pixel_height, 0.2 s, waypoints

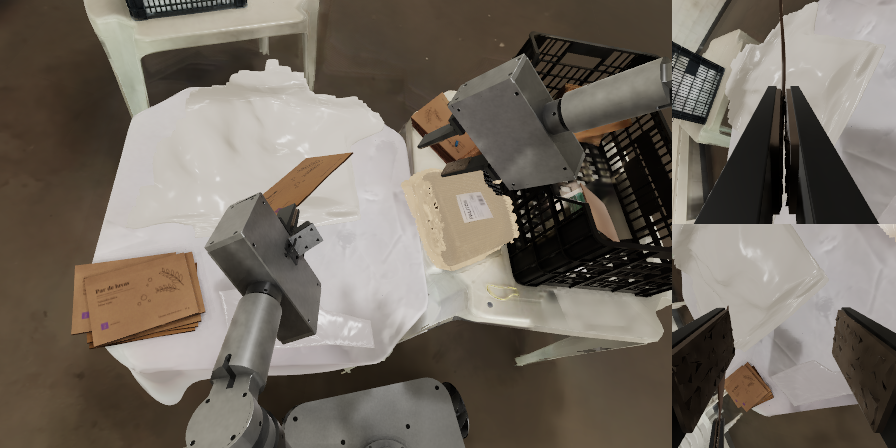R 228 401 337, -37 87 31, 77 48 -42, 50. L 14 456 245, 13 50 86, 57 67 -48, 0. Camera 725, 16 88 45, 98 -18 0

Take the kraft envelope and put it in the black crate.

R386161327500506508500 L312196296495499492499
